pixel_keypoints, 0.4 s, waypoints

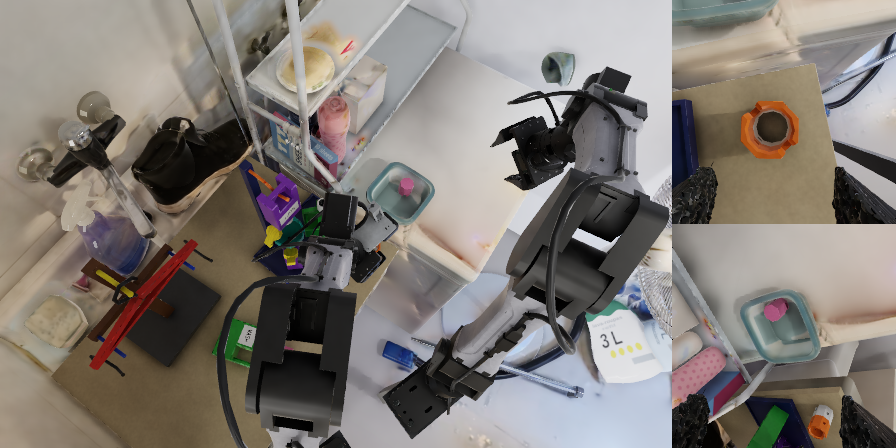R 311 -117 805, -28 5 96, 39 92 7, 65. L 59 55 885, 37 3 93, 68 67 -29, 58. Camera 987, 0 -39 -92

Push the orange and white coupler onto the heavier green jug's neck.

R716384500658371500677439500 L508540499543559499515516500
